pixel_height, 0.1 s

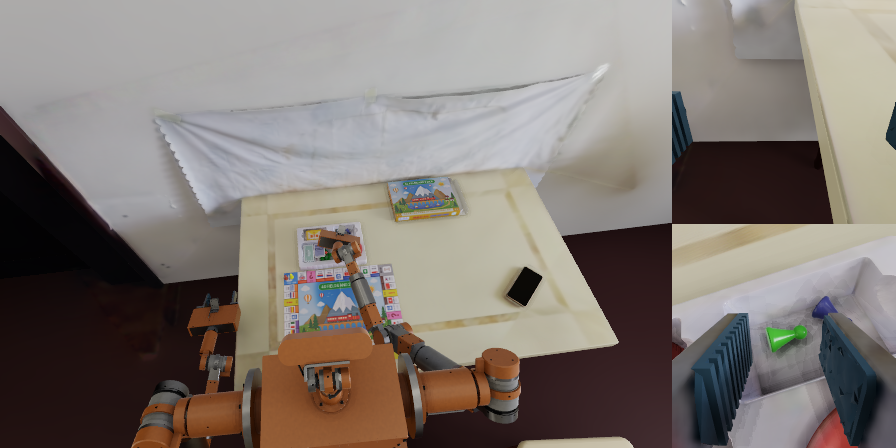R -14 1300 862, 4 64 77, 98 14 -17, 31. L -457 1274 570, -8 39 92, 99 -2 10, 88. Camera 1348, -2 82 57, 100 3 0

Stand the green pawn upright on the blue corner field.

R341233042500500500501 L222296076500500500500
